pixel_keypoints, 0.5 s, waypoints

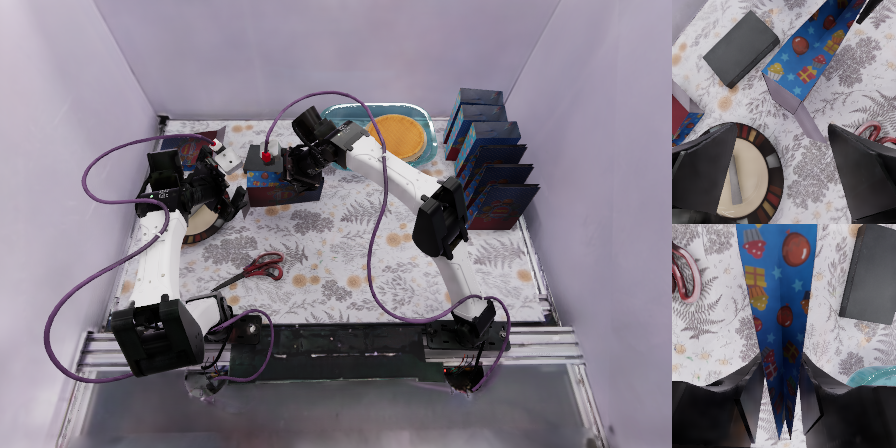R -99 -104 945, -64 29 71, -4 -94 34, 29. L -247 -85 894, 54 -31 78, 66 73 -17, 89. Camera 942, 1 -49 -87

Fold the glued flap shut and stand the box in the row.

R490411501461444506461435495 L349445517402448519376405515
